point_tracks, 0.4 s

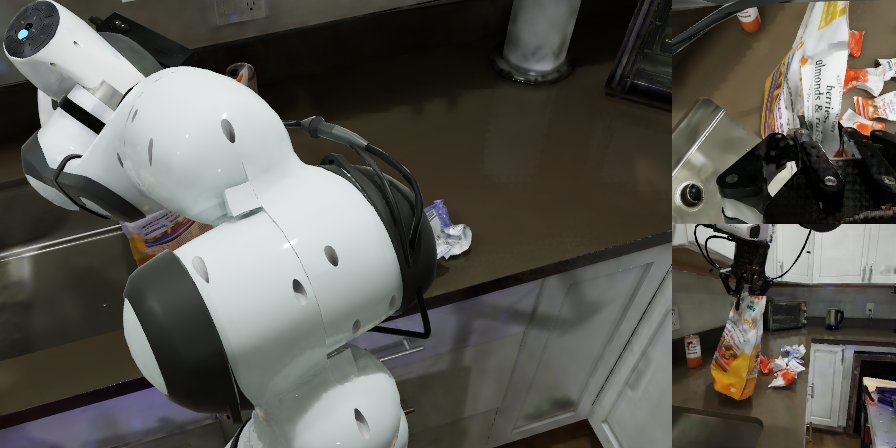R -239 -111 1105, 21 25 95, 83 46 -31, 26. Camera 1047, 0 -65 -76
0: (130.8, 114.0, 0.992)
1: (156.9, 139.5, 1.112)
2: (181.6, 153.5, 1.098)

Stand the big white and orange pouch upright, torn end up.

0: (124.0, 107.5, 1.008)
1: (159.9, 143.1, 1.121)
2: (170.5, 147.9, 1.114)
